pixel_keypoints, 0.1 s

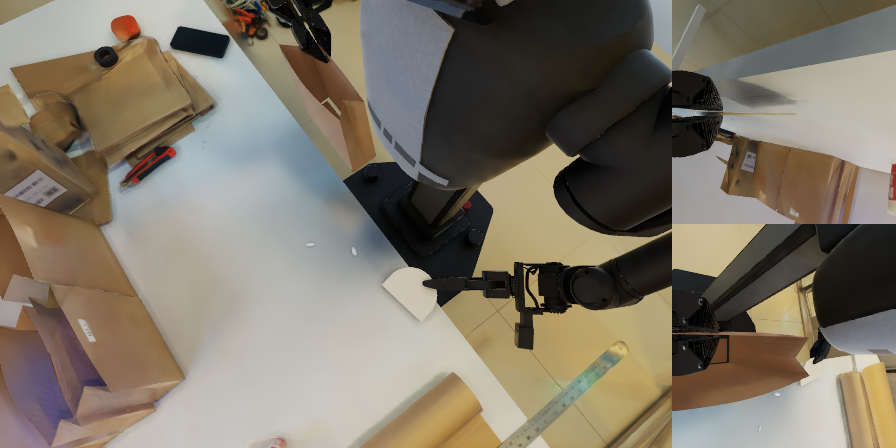R -21 -325 733, 53 71 45, -80 59 1, 1. L 204 132 839, -96 4 28, -28 -9 -95, 3. Camera 875, 0 -31 -95

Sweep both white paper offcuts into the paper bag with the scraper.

R453160500493247500486255500 L649589490590588496591588488
